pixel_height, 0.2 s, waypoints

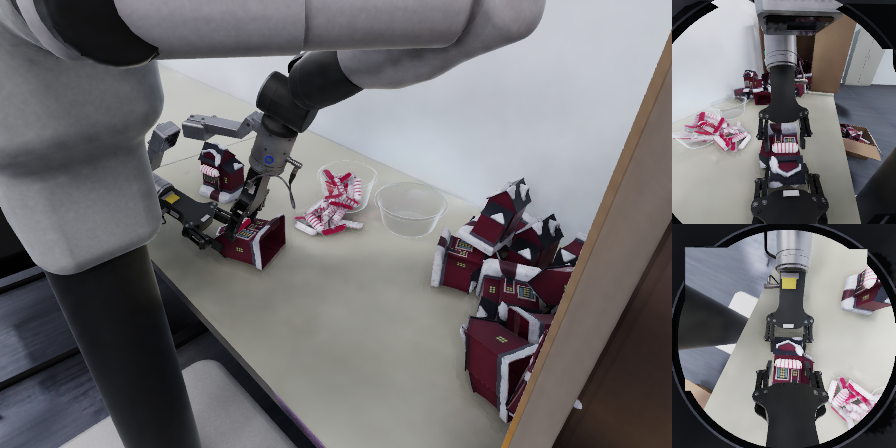R -159 452 659, -36 92 14, 39 1 92, 61. L -196 489 674, 86 36 -37, -40 0 -92, 60. Camera 522, 1 56 83, 100 -2 0

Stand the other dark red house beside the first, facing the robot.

R245220077500501500503 L226235033500500500487
